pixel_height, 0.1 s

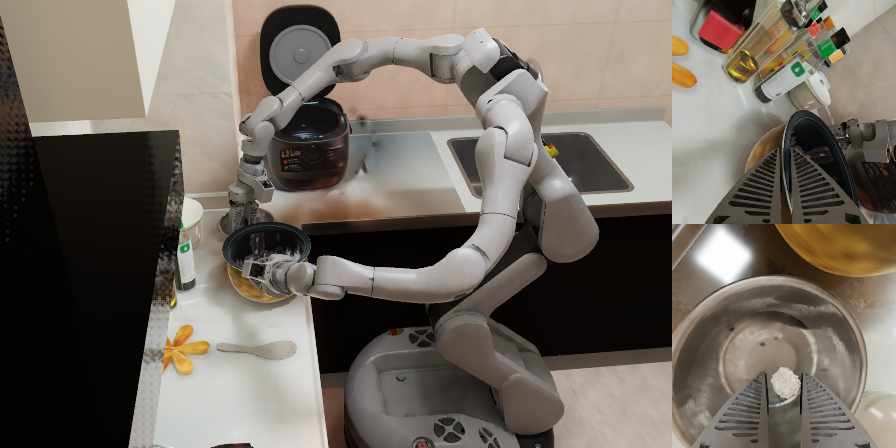R -288 1254 1785, -20 97 -12, -71 -23 -66, 43. L -211 1146 1458, -49 49 72, 19 -74 64, 10. Camera 1281, 0 56 83, 100 0 0

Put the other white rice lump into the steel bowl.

R240232029500500500501 L253272135500500500495
